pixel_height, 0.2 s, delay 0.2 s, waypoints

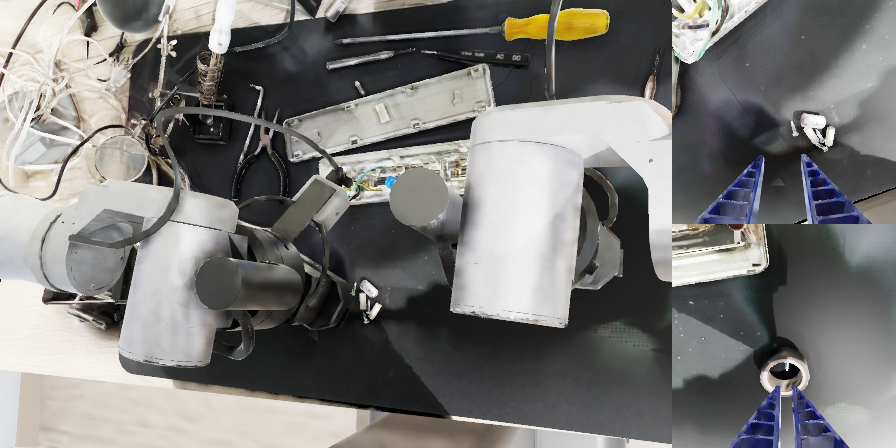R -36 653 28, 0 100 0, 100 0 -8, 11. L -278 650 6, 2 100 0, 87 -1 -50, 33. Camera 696, -38 92 11, 92 38 0

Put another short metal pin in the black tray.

R553265051500500500499 L352288043499507501501
